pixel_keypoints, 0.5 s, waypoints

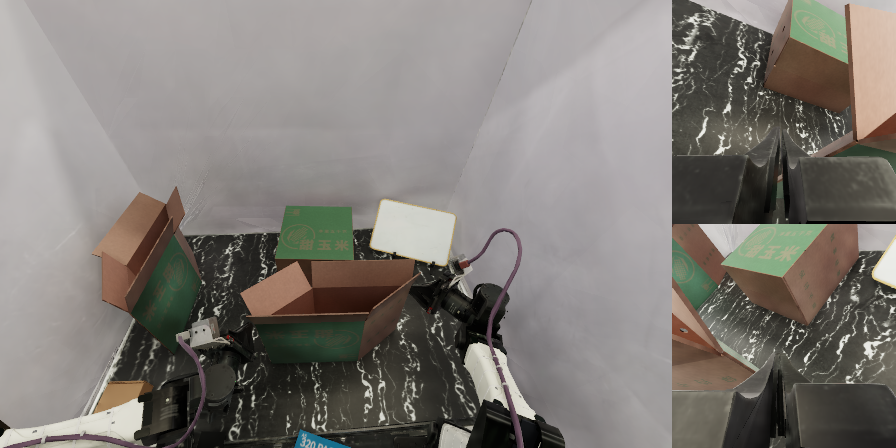R 206 171 749, -67 -47 57, 69 -11 71, 0. L -218 251 674, -2 -64 77, 92 -32 -24, 0. Camera 867, 1 -71 -71

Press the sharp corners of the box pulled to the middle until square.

R614638507574595511578592510 L398732497414651498407654498
